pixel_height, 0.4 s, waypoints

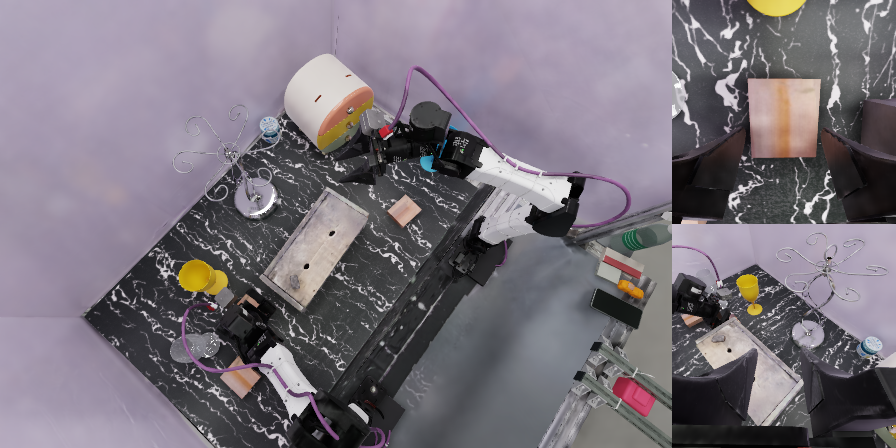R 22 670 325, -98 15 -16, -16 0 99, 49. L -235 1023 22, -46 79 41, 64 -3 77, 85. Camera 1056, 1 96 28, 100 -1 0

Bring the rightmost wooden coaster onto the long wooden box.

R342167385500500500501 L246314047500498505503
